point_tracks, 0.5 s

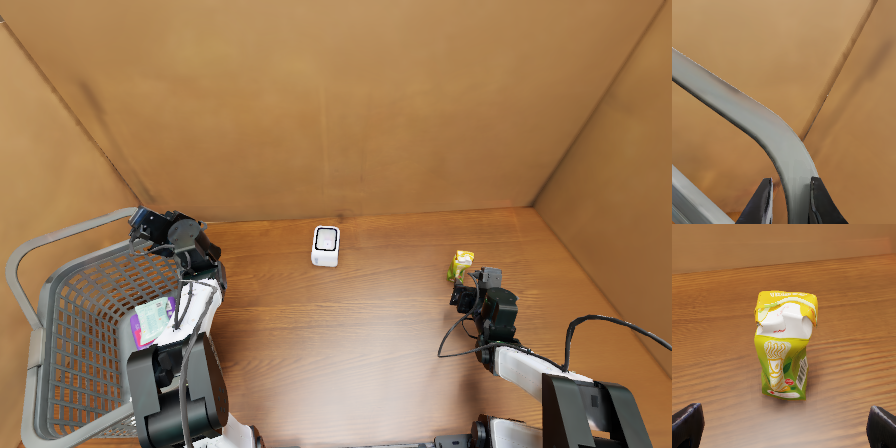R 377 166 808, 16 -41 90, 99 10 -13, 80. L -433 -13 665, -87 -44 22, 48 -86 17, 16. Camera 851, -2 -67 -74
0: (484.8, 313.6, 0.700)
1: (453.1, 281.6, 0.814)
2: (490.6, 286.1, 0.802)
10: (186.3, 242.3, 0.638)
11: (151.4, 211.7, 0.668)
12: (142.1, 225.1, 0.662)

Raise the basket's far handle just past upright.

0: (484.8, 313.5, 0.700)
1: (453.1, 281.5, 0.814)
2: (490.7, 286.1, 0.801)
10: (186.3, 243.9, 0.637)
11: (150.5, 214.3, 0.666)
12: (142.3, 225.7, 0.660)
